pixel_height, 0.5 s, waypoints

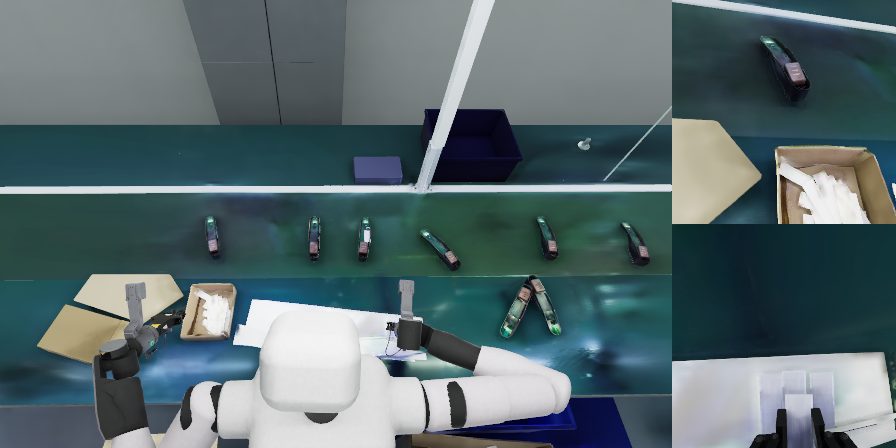R 222 1219 415, 6 93 37, 99 -1 -15, 18. L -466 1143 430, 15 69 70, 98 -19 -2, 25. Camera 1258, 1 83 55, 100 -2 0

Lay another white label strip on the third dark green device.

R397320041506498501496 L177312115500500500501
